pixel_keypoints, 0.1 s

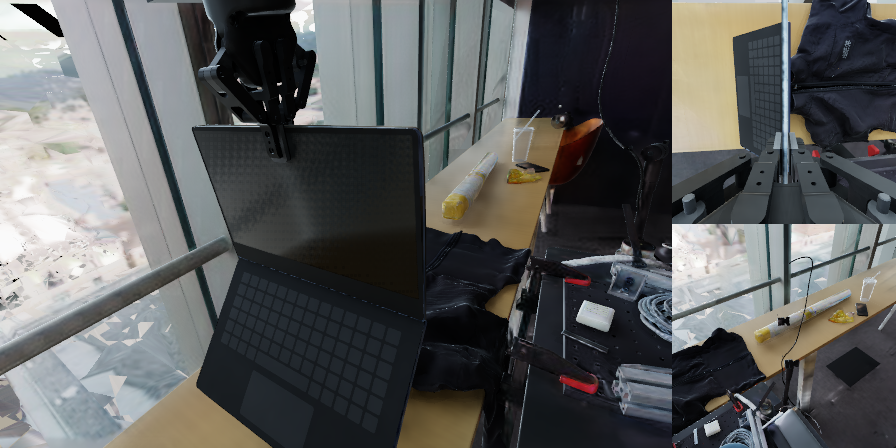R -55 -84 332, 14 87 48, 57 -46 68, 5. Camera 474, -8 -91 -41

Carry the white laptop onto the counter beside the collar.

R343187323382434357401421354
